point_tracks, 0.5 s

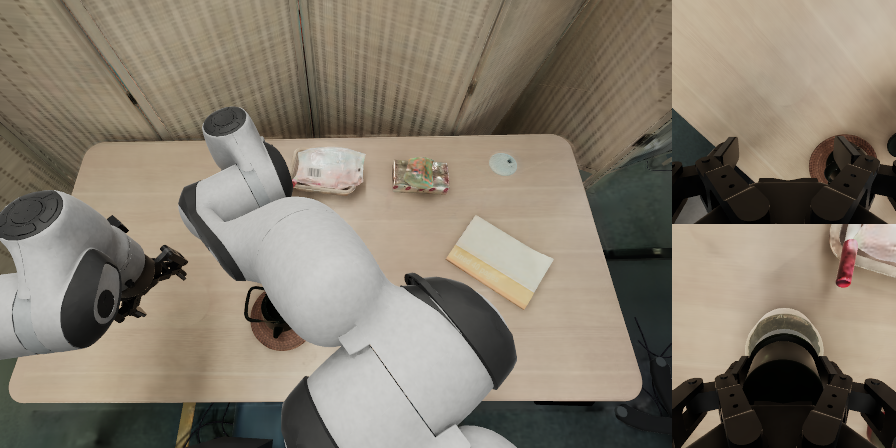R -160 -23 889, 4 42 91, 99 -11 1, 61. L -324 129 709, 2 43 90, 67 -68 30, 85. Camera 901, -3 -42 -91
0: (255.4, 188.2, 0.780)
1: (250.0, 216.2, 0.888)
2: (284.5, 212.3, 0.889)
10: (128.2, 273.1, 0.601)
11: (183.8, 273.1, 0.725)
12: (138.3, 314.4, 0.693)

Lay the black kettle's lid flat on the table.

0: (254.7, 190.2, 0.785)
1: (257.5, 217.1, 0.893)
2: (274.8, 215.1, 0.894)
10: (128.2, 273.4, 0.600)
11: (183.9, 273.3, 0.725)
12: (138.3, 314.6, 0.693)
